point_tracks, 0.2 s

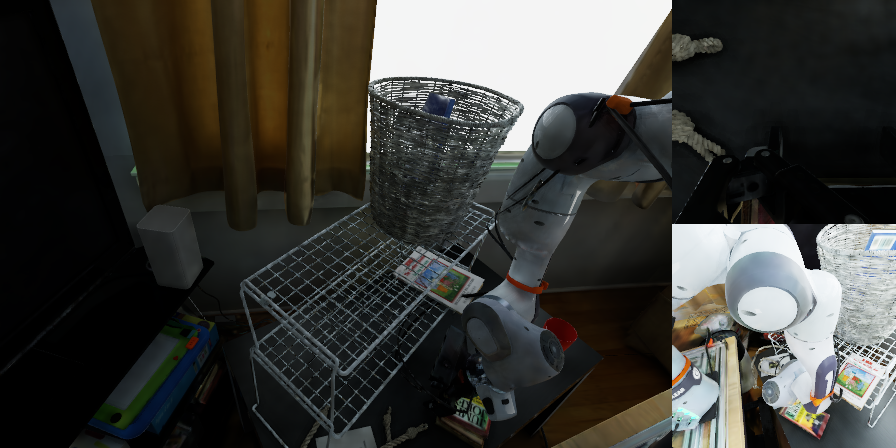R 235 413 885, -44 55 71, 49 -51 70, 75. Camera 871, 5 -79 -61
0: (465.7, 380.3, 0.800)
1: (425.7, 409.2, 0.852)
2: (437.5, 376.7, 0.918)

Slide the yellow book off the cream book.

0: (466.2, 380.8, 0.798)
1: (425.9, 409.9, 0.849)
2: (437.6, 377.0, 0.916)
